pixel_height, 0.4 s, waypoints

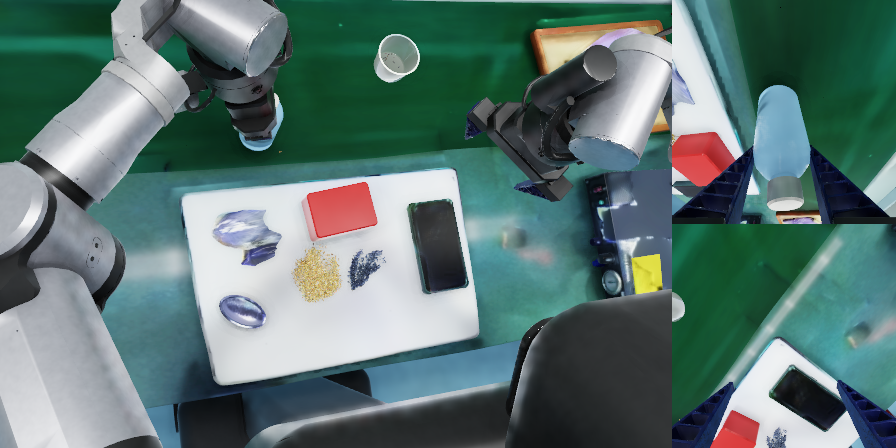R 432 714 233, 12 98 13, 74 0 -68, 103. L 97 766 292, 25 97 2, -12 1 99, 54. Camera 850, 25 95 17, 97 -26 0

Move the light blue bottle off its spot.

R495160135500500500501 L227096086500498500459
